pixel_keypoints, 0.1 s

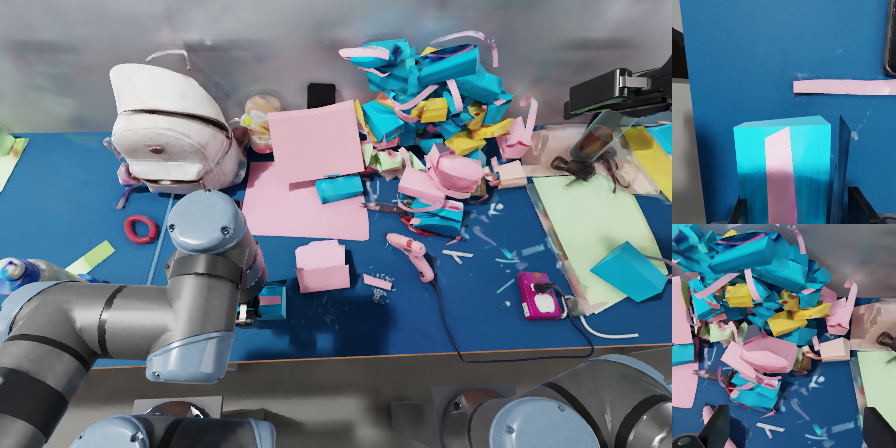R 325 -139 432, -4 -6 100, 100 -3 4, 88. L -146 134 653, -2 44 90, -2 -90 44, 68. Camera 743, 3 -44 -90

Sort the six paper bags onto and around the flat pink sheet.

L408639569424624556418692561
